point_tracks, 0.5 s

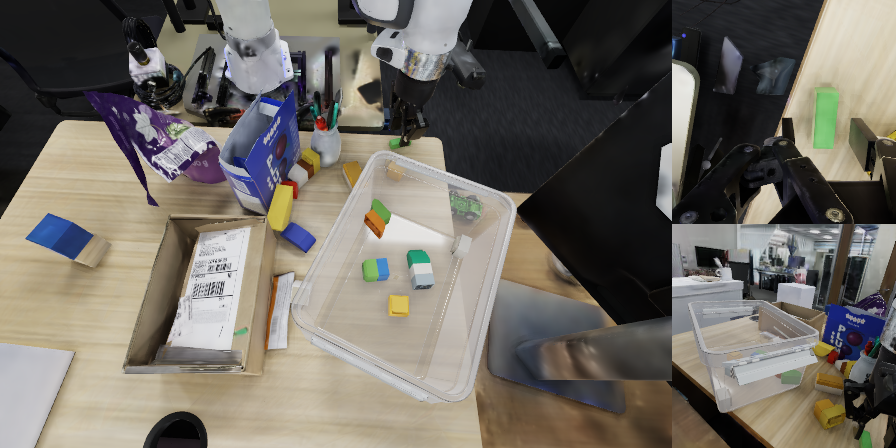R 142 -199 688, -3 45 89, 26 86 -43, 45. Camera 554, 1 -46 -89
0: (414.0, 88.2, 0.581)
1: (395.3, 123.1, 0.702)
2: (405.7, 145.0, 0.674)

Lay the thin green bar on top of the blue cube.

0: (412.6, 95.6, 0.594)
1: (395.5, 128.6, 0.715)
2: (405.7, 150.3, 0.687)
